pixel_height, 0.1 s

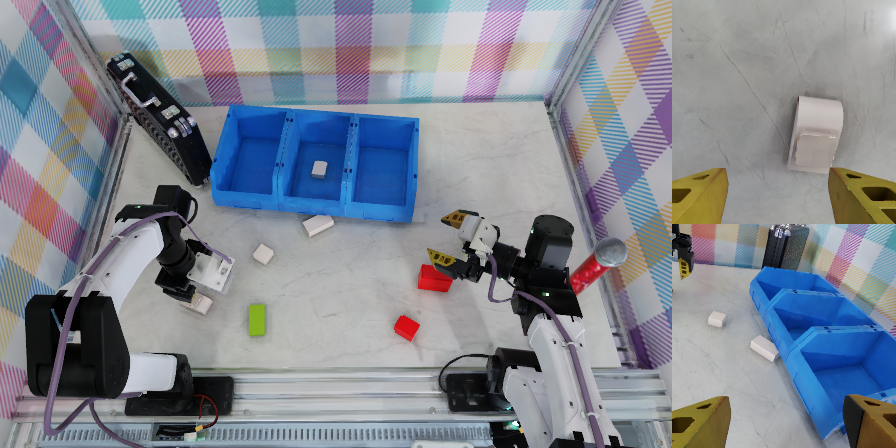R 170 741 396, -83 20 52, 46 -28 84, 59. L -303 879 376, 4 100 1, -28 2 -96, 52. Camera 950, -2 87 50, 100 2 0

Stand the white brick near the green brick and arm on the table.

R440237209500500500499 L190289066501511504501
